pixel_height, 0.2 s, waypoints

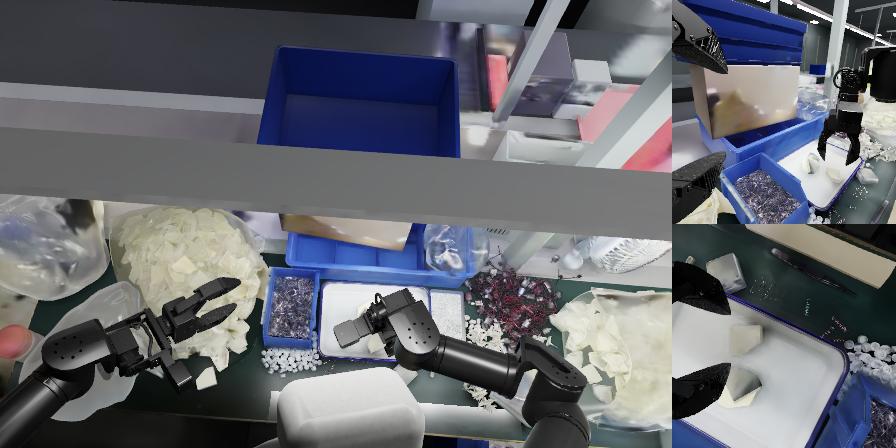R 132 1212 275, 0 100 -1, -40 0 92, 61. L -189 985 317, 78 32 53, -23 94 -23, 92. Camera 1265, 1 90 44, 100 -1 0

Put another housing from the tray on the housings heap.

R382336053500500500501 L241292279500500500500
